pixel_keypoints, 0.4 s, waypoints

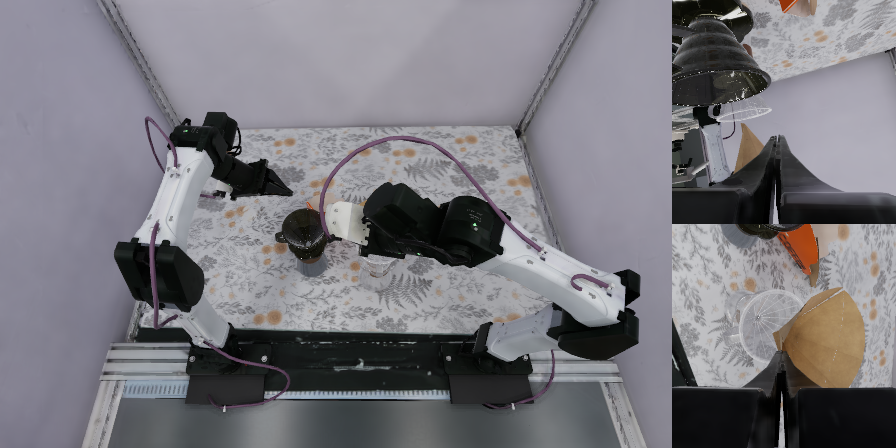R 78 22 698, -46 -2 89, 16 -98 6, 0. L -114 -70 825, 59 33 74, 17 -94 28, 0. Camera 947, -4 -50 -86

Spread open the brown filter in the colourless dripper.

R579521503538524503539508503 L408419501450448501448460501
